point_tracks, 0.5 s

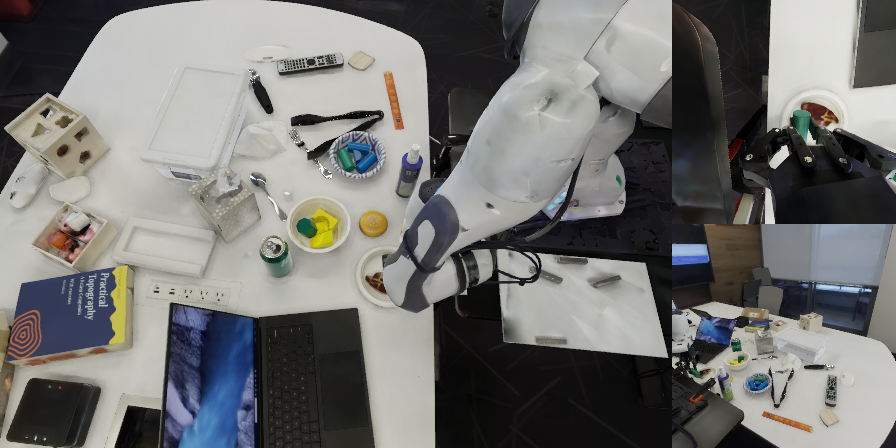R 163 118 979, 0 49 87, -100 -1 1, 29. Camera 994, 0 -45 -89
0: (417.5, 253.4, 0.874)
1: (419.8, 276.6, 0.978)
2: (398.1, 276.4, 0.979)

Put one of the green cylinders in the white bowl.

0: (398.5, 225.1, 0.831)
1: (396.3, 251.9, 0.936)
2: (387.0, 253.2, 0.935)
